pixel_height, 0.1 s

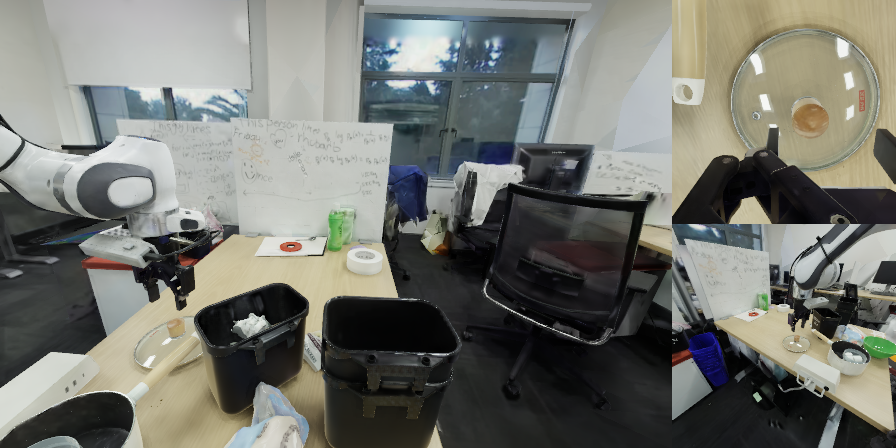R -354 360 503, -2 100 0, -96 -2 29, 72. Camera 474, 1 31 95, 100 -4 0

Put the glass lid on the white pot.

R171301115500502498501
